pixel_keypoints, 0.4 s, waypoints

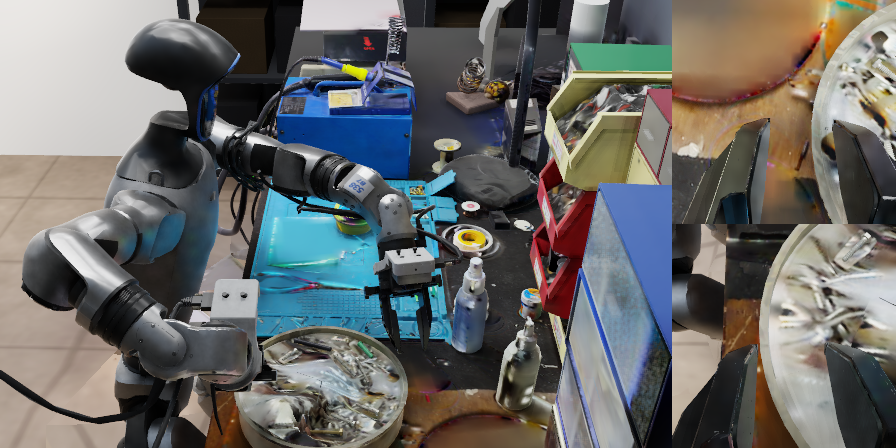R -111 172 911, 1 27 96, 100 0 -1, 28. L 93 148 953, 13 96 -26, -99 10 -12, 28. Camera 729, 0 -84 -54

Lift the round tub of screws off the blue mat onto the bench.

R405676493401699493444702490 L553527495545668491586662490
